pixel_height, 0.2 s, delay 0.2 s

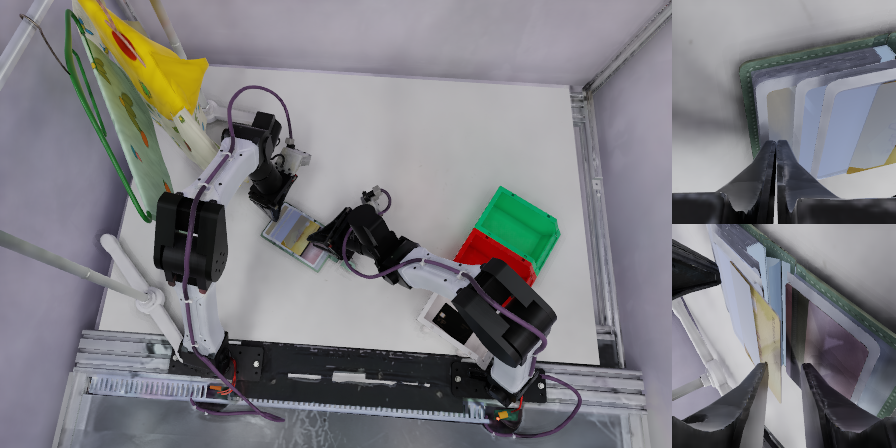R -44 935 241, -68 60 43, 50 80 -32, 19. L -141 941 302, 25 95 -18, 80 -31 -51, 0. Camera 966, 0 96 28, 100 0 0

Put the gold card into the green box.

R314237030502501503500 L276217018500500501500
